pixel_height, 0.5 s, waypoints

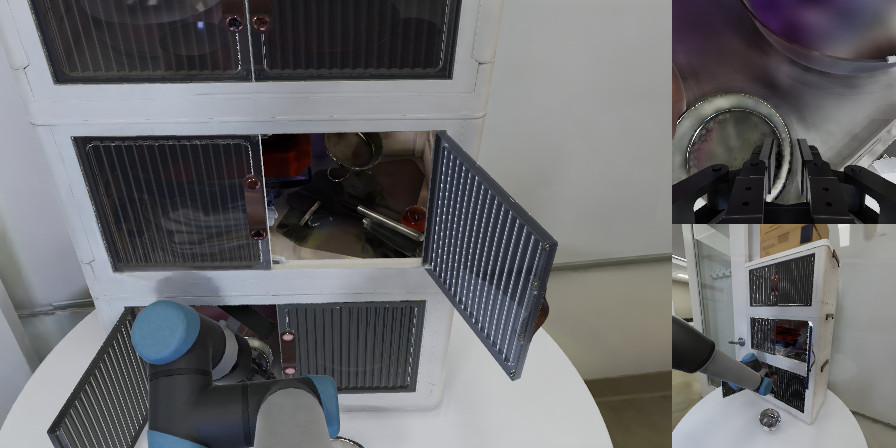R -124 900 651, 29 86 42, 78 4 -63, 16. Camera 947, 0 67 74, 100 1 0

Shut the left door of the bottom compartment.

R194387190518455485500
